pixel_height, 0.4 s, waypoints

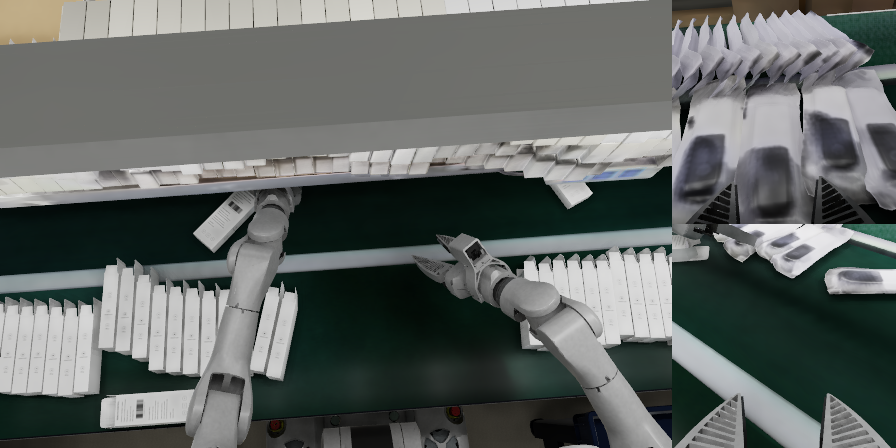R 182 1228 392, -44 71 55, 77 -1 64, 60. L -144 1284 638, 2 59 81, 100 0 -3, 60. Camera 1313, -1 94 35, 100 2 0

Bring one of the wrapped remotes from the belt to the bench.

R430250085500500500501 L284160018501500500502
